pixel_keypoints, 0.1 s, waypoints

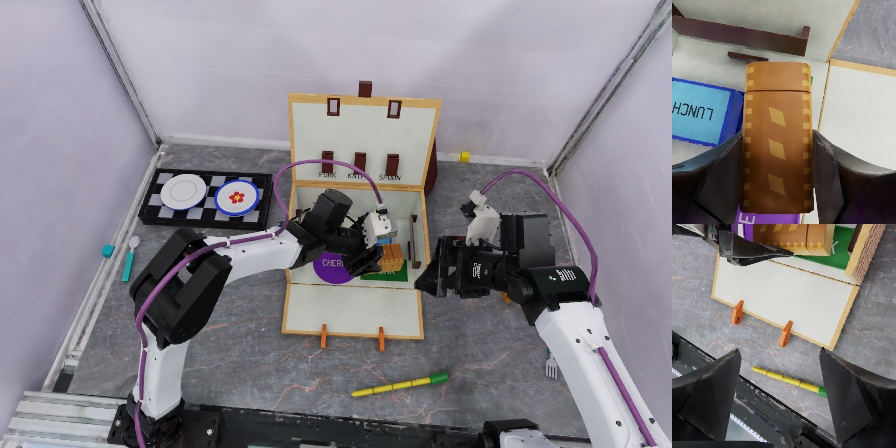R 180 103 745, -52 -5 85, 85 5 52, 70. L 88 73 914, 83 18 53, 16 83 -53, 50. Camera 884, 2 -55 -83

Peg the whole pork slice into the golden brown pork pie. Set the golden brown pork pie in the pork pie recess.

R654606500579587499616587502 L503527531549557526548542502
